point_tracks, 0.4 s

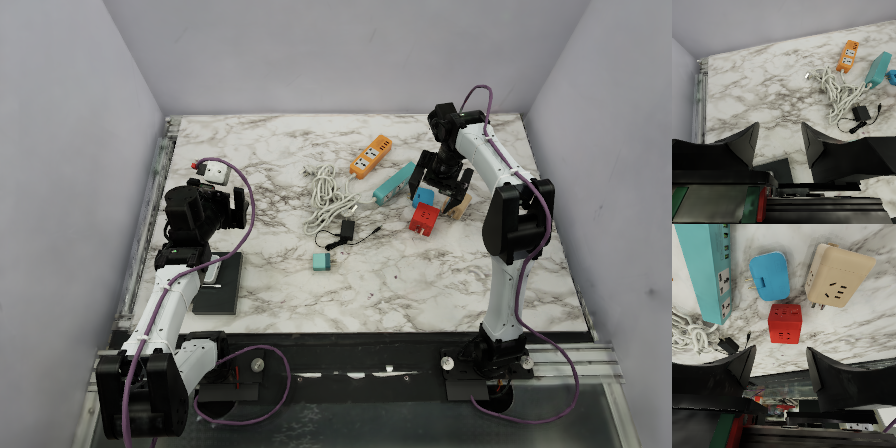R 241 -60 1015, -1 45 89, 90 39 -19, 82. L -242 -56 924, 21 -62 75, 97 20 -11, 68. Camera 960, 0 -49 -87
0: (442.5, 173.7, 0.908)
1: (412.1, 192.9, 1.025)
2: (450.2, 208.1, 1.005)
10: (207.8, 233.1, 0.834)
11: (249.2, 203.6, 0.919)
12: (213.4, 196.2, 0.929)

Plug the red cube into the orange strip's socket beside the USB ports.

0: (442.4, 174.9, 0.910)
1: (411.9, 194.1, 1.026)
2: (450.0, 209.4, 1.007)
10: (207.7, 233.0, 0.834)
11: (249.3, 203.5, 0.919)
12: (213.3, 196.2, 0.929)
